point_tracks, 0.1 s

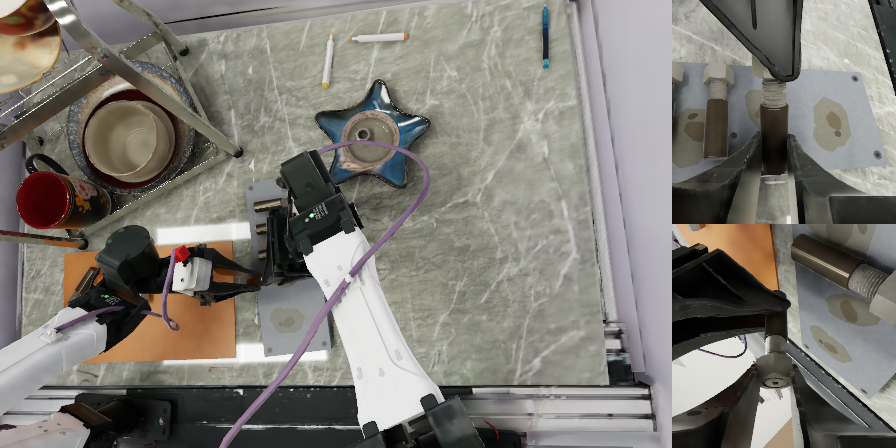R -100 80 621, -58 28 76, 80 7 59, 26. L -141 97 658, 99 4 12, 0 95 -31, 21. Camera 707, -14 -10 -98
0: (314.4, 257.7, 0.529)
1: (261.5, 273.5, 0.607)
2: (286.7, 273.2, 0.634)
10: (181.4, 279.0, 0.644)
11: (253.1, 292.3, 0.652)
12: (254.7, 268.9, 0.664)

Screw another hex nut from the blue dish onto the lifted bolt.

0: (312.8, 257.1, 0.533)
1: (266.4, 270.1, 0.618)
2: (277.0, 274.4, 0.628)
10: (180.8, 278.5, 0.644)
11: (253.2, 284.0, 0.656)
12: (253.7, 272.5, 0.663)
